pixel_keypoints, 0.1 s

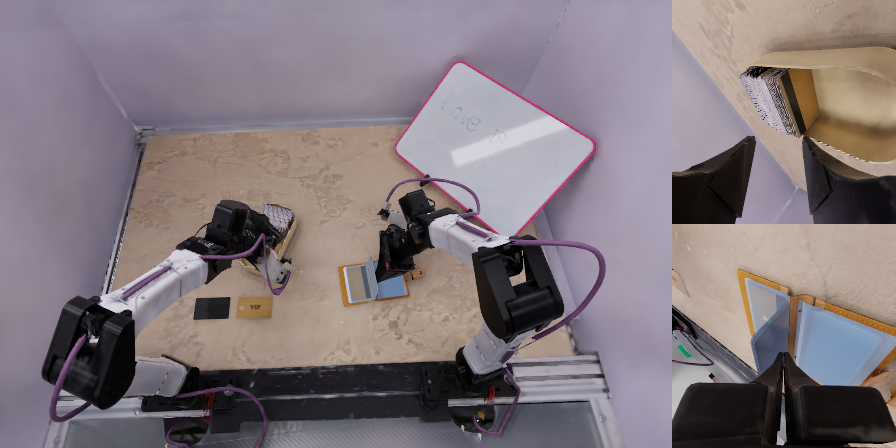R 101 126 951, -57 41 71, 82 15 56, 0. L -183 10 953, 39 -10 92, -52 80 30, 50. Camera 938, -2 -47 -88

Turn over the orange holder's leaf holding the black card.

R558548481526571495533572493 L394515500
